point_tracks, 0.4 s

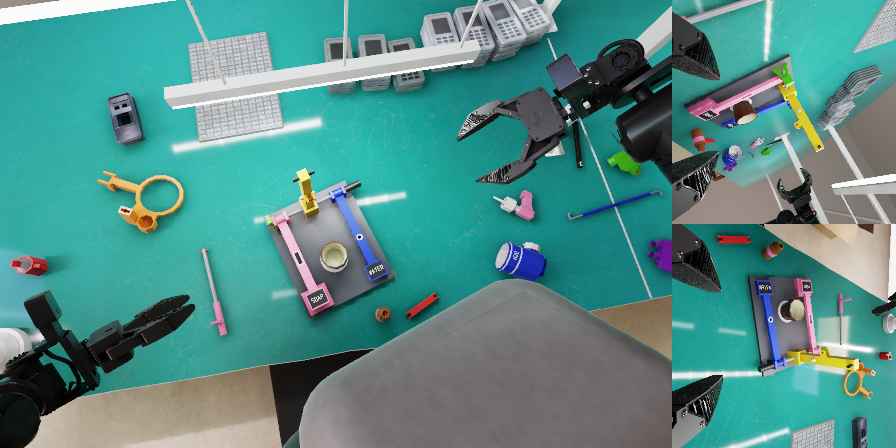R 239 -116 698, -70 40 59, -31 -91 26, 82. L -267 143 697, 80 -45 40, 47 4 -88, 71. Camera 861, 0 -27 -96
0: (531.7, 124.4, 0.628)
1: (477.3, 185.6, 0.685)
2: (455.3, 137.1, 0.712)
10: (122.9, 339.2, 0.649)
11: (193.5, 307.7, 0.657)
12: (186.9, 296.6, 0.737)

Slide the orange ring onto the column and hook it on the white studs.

0: (531.7, 124.5, 0.628)
1: (477.2, 185.6, 0.685)
2: (455.2, 137.1, 0.712)
10: (113.6, 313.6, 0.691)
11: (184.4, 283.4, 0.742)
12: (161.6, 273.5, 0.799)
